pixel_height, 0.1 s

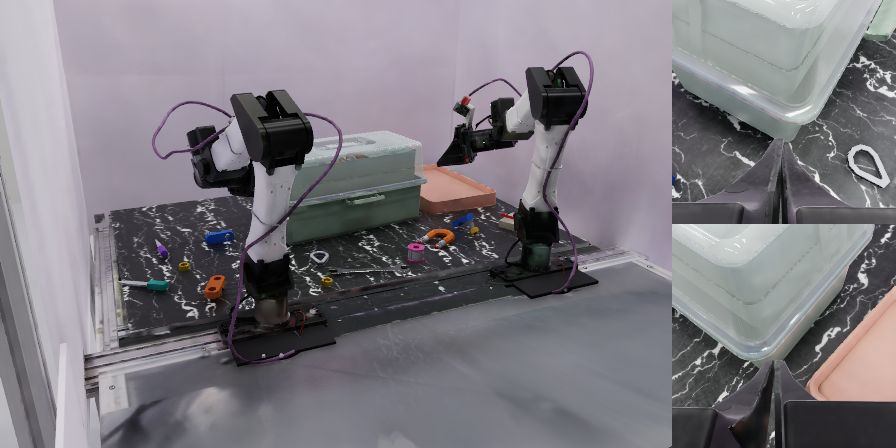R 283 416 1513, -90 25 36, 39 7 92, 2. L -166 416 1277, 55 21 81, 84 -8 -54, 0. Camera 583, 0 37 93, 100 0 0

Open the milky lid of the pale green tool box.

R437162160509487509498 L266189158511513500499
